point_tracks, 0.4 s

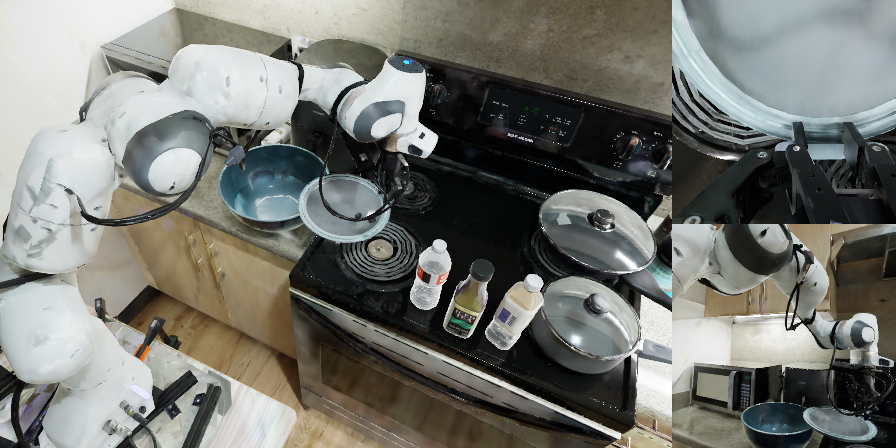R 119 -69 1060, -3 66 75, -29 -72 63, 31. Camera 853, 1 -66 -75
0: (391.2, 157.0, 0.970)
1: (388.8, 202.7, 1.045)
2: (381.3, 188.3, 1.076)

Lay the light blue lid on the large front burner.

0: (416.7, 173.3, 0.996)
1: (410.3, 212.0, 1.081)
2: (405.9, 206.5, 1.092)
